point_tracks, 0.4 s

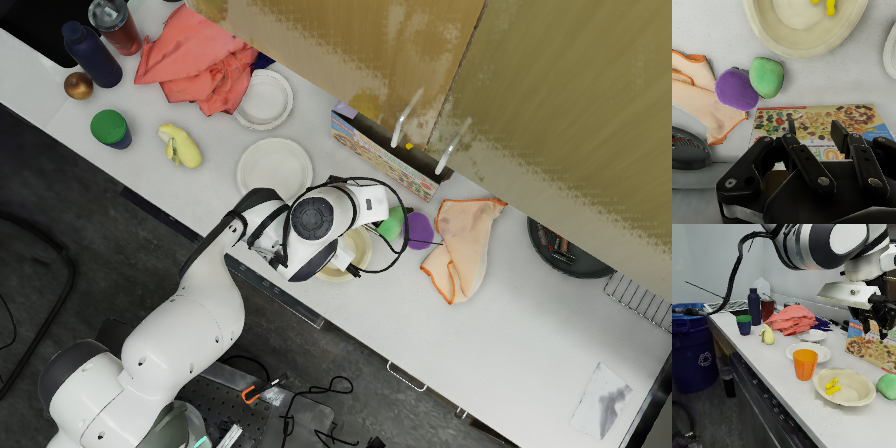R 60 -56 1335, 29 -14 95, -78 -62 14, 46. Camera 1460, 0 -20 -98
0: (349.3, 203.3, 1.221)
1: (377.0, 206.6, 1.330)
2: (352.4, 187.4, 1.340)

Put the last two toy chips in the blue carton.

0: (342.6, 217.7, 1.239)
1: (361.6, 235.6, 1.353)
2: (327.9, 217.0, 1.362)
